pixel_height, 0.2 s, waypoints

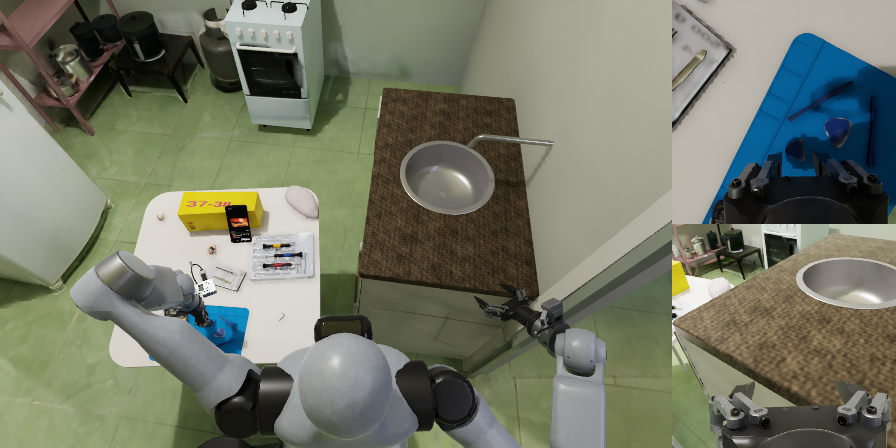R 426 1075 421, -37 58 73, 90 1 44, 90. L -459 1292 403, 1 100 -1, 42 -1 -91, 34. Camera 1317, -1 85 52, 100 2 0

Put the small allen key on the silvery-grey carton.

L209318052501498501478
